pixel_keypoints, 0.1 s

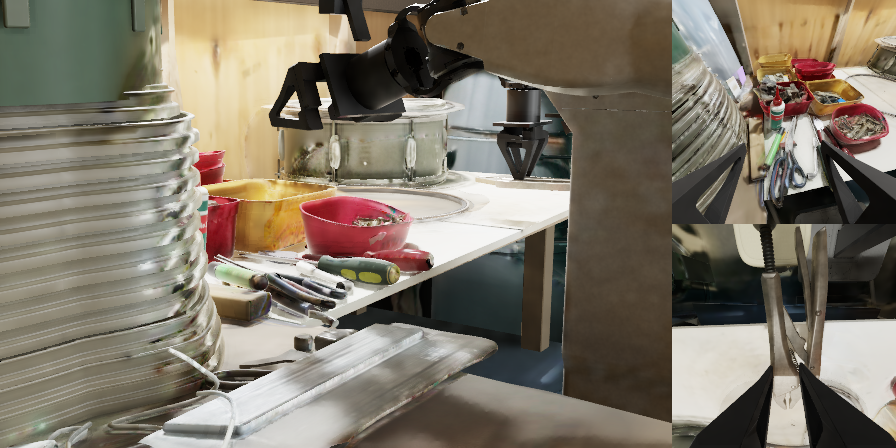R 318 -85 1501, 2 98 18, -57 16 -81, 30. L -30 -120 954, -67 25 69, 69 -13 72, 89. Camera 275, 0 -98 -18

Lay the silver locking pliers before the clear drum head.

R685336511685439503681441519 L551275500
